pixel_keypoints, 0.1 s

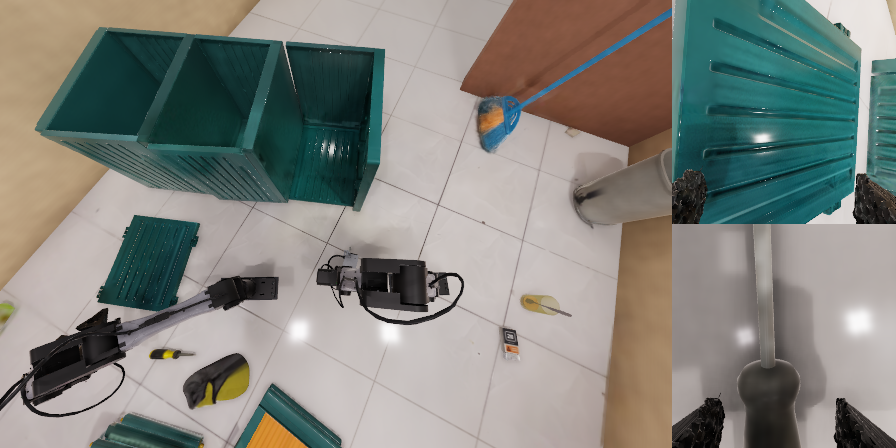R 43 223 837, 5 19 98, 97 21 -9, 54. L -823 337 705, -35 -57 74, 4 -80 -60, 69. Camera 892, -1 -27 -96

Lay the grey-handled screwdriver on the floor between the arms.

R509580520502575516515579519 L256690500267627495285648505
